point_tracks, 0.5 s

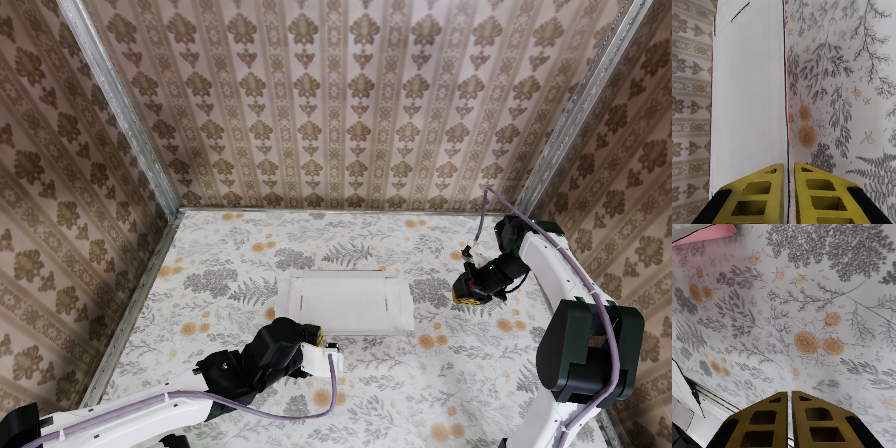R 281 172 807, -50 58 64, 87 36 34, 0. L -38 235 734, 51 -7 86, 0 100 8, 1. Camera 856, 0 -67 -74
0: (499.1, 272.9, 0.730)
1: (454.4, 297.3, 0.804)
2: (460.9, 299.8, 0.811)
10: (281.1, 358.8, 0.632)
11: (317.9, 340.7, 0.735)
12: (317.9, 330.8, 0.734)

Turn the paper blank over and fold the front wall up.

0: (499.0, 272.9, 0.730)
1: (454.4, 297.3, 0.804)
2: (460.9, 299.8, 0.811)
10: (285.3, 374.0, 0.678)
11: (318.7, 369.0, 0.778)
12: (319.1, 359.5, 0.782)
